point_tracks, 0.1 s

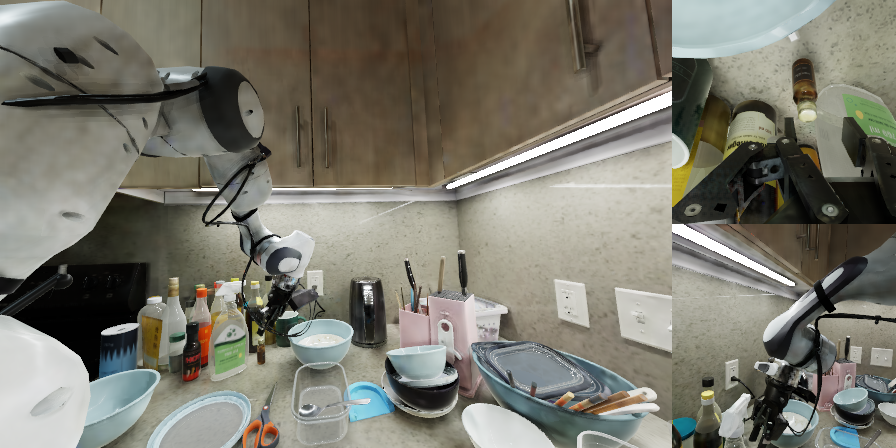R -234 350 704, -40 91 10, -38 -7 -92, 41. Camera 403, -3 -100 8
0: (279.3, 297.4, 0.692)
1: (271.9, 325.6, 0.732)
2: (259.4, 332.8, 0.675)

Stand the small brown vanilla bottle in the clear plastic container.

0: (278.5, 298.7, 0.693)
1: (271.1, 326.8, 0.732)
2: (258.6, 334.1, 0.676)
